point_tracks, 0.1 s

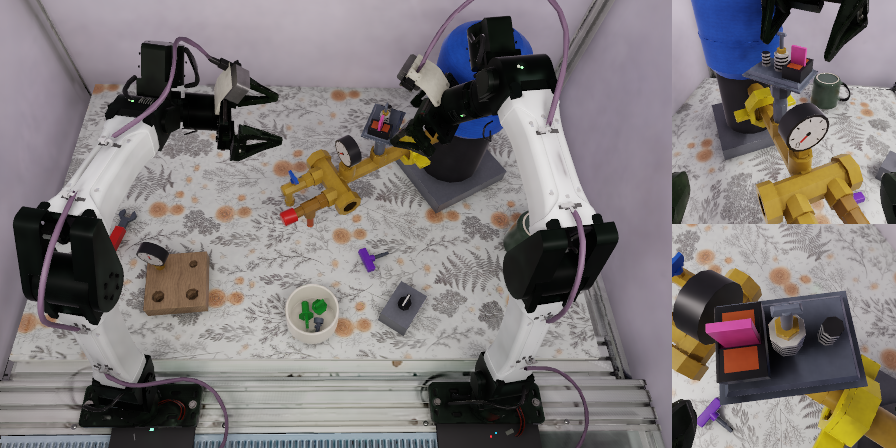R 124 -177 861, -62 7 78, 45 -79 43, 92. L -105 -176 835, 96 2 28, 13 86 -49, 92. Camera 956, 4 -49 -87
0: (466.8, 102.5, 0.768)
1: (395.8, 144.1, 0.837)
2: (421.0, 98.4, 0.885)
10: (197.3, 111.7, 0.801)
11: (274.8, 144.1, 0.807)
12: (270.2, 92.7, 0.862)

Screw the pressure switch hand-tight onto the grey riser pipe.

0: (466.5, 101.2, 0.763)
1: (393.4, 142.8, 0.828)
2: (417.3, 95.7, 0.877)
10: (197.4, 111.7, 0.801)
11: (274.9, 144.2, 0.807)
12: (270.3, 92.6, 0.862)
